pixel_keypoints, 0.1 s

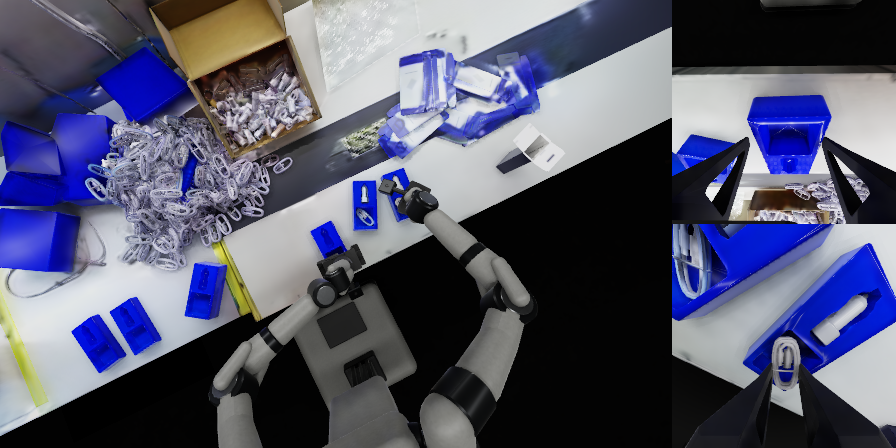R 230 -61 1044, -1 11 99, 43 -90 10, 29. L 9 109 1034, -11 -13 99, -90 43 -4, 88. Camera 1079, 0 -11 -99

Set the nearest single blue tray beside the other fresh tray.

R578464469566484473569467472 L501570467479566470513542471
